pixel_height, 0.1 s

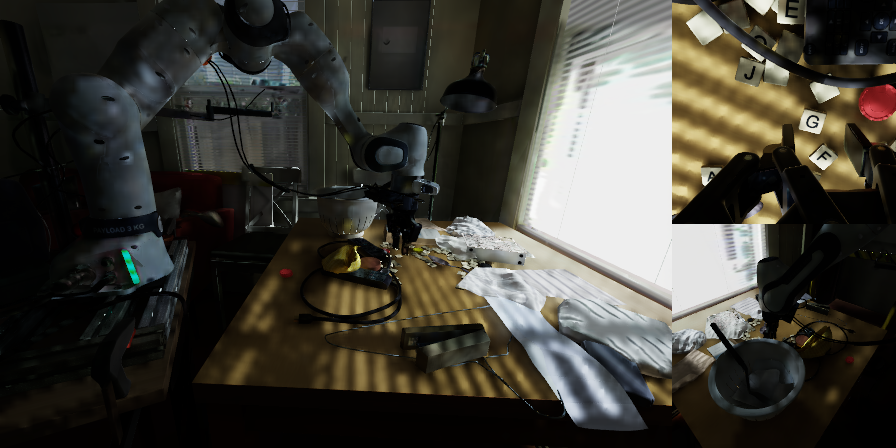R 197 294 761, 0 100 0, -40 0 92, 42. Camera 324, 0 28 96, 100 -2 0

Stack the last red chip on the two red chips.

R397244038500500500499
